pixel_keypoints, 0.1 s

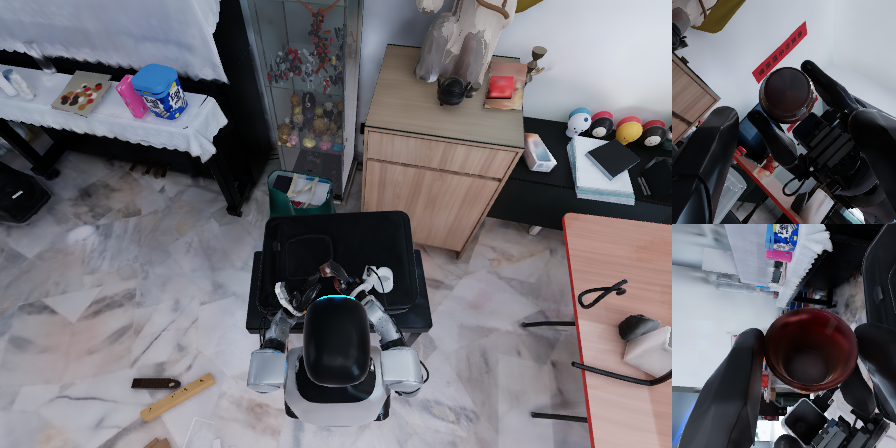R -8 133 1035, -64 -61 47, 23 43 87, 48. L -55 168 1041, 65 -74 -16, 4 25 -97, 60. Camera 1846, -2 -53 -85

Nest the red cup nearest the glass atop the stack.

R529607513496566516502572506 L453628496478595492479577500
